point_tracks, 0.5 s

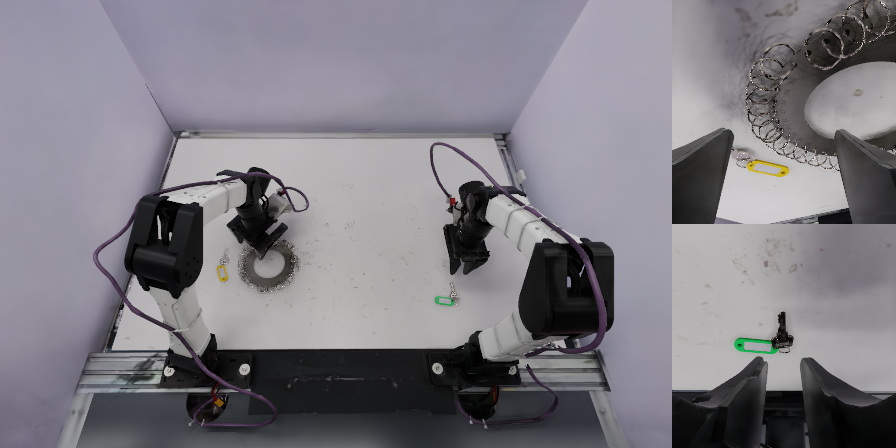R 311 111 845, 0 52 85, 100 -2 1, 24. L -229 62 921, 1 50 87, 77 55 -32, 74. Camera 851, 0 -52 -86
0: (476.2, 246.0, 0.743)
1: (450.5, 268.1, 0.845)
2: (467.7, 267.8, 0.846)
10: (241.7, 224.9, 0.817)
11: (264.7, 256.5, 0.906)
12: (241.2, 237.0, 0.936)

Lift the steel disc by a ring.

0: (476.2, 246.0, 0.743)
1: (450.4, 268.1, 0.845)
2: (467.8, 267.8, 0.846)
10: (244.4, 229.3, 0.839)
11: (266.5, 260.4, 0.926)
12: (242.7, 241.8, 0.956)
